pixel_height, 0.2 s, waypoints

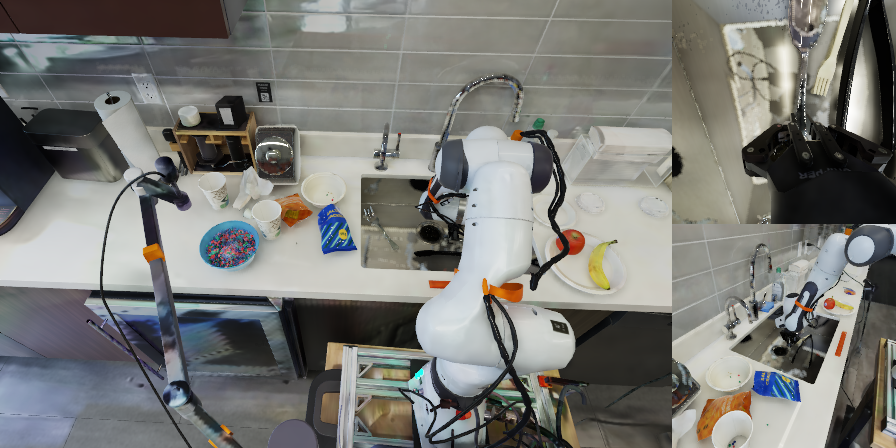R 433 1118 813, 8 100 -1, -14 0 -99, 22. Camera 1131, 0 78 62, 100 0 0

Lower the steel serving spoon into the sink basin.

R450239014499501499481
